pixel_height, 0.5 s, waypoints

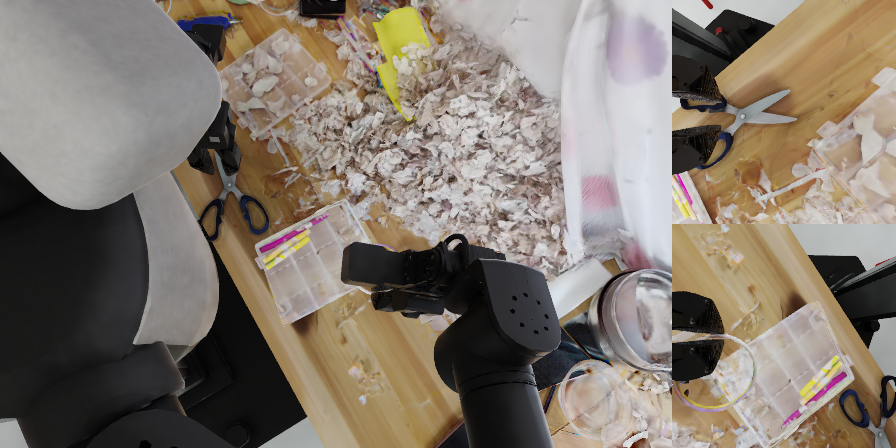R 63 850 111, -34 94 4, 10 0 99, 4. L -196 866 319, -1 99 -15, 100 0 -8, 21. Camera 943, 0 97 25, 100 0 0

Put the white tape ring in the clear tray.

R337266044500493500496 L220170077500500500501
